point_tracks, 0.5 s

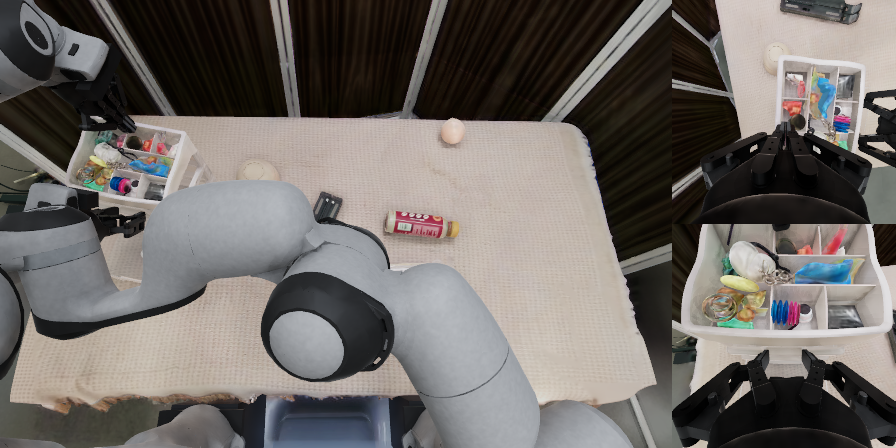R -435 -18 750, 12 -24 96, 98 18 -8, 53. L -413 -195 709, 14 35 93, -17 93 -32, 1. Camera 843, 0 -37 -93
0: (80.0, 230.1, 0.634)
1: (109.7, 212.1, 0.753)
2: (142.9, 218.2, 0.747)
10: (76.5, 80.6, 0.598)
11: (123.6, 129.0, 0.706)
12: (127.5, 119.8, 0.713)

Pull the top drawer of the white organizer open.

0: (70.2, 258.5, 0.614)
1: (100.3, 234.7, 0.733)
2: (138.4, 242.2, 0.727)
10: (87.2, 95.3, 0.623)
11: (131.0, 141.1, 0.729)
12: (134.7, 132.9, 0.736)
